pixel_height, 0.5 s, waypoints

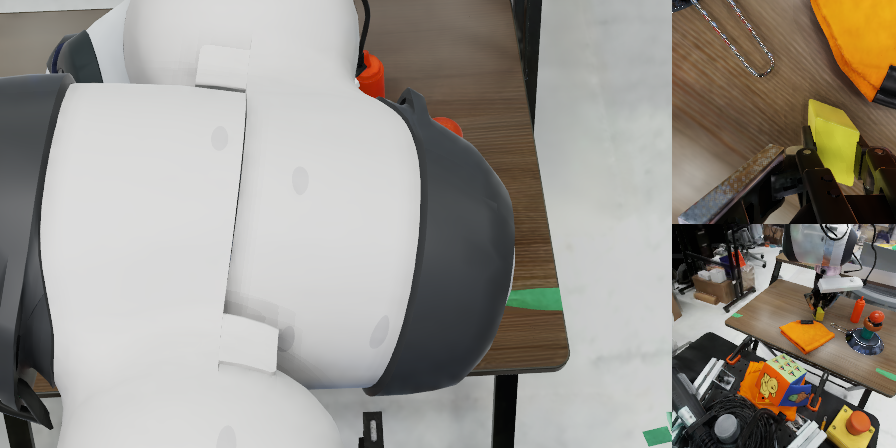R -101 898 539, 1 100 -1, -70 0 -71, 27. Camera 930, 0 88 47, 100 0 0

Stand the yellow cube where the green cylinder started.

R234165025501501502474
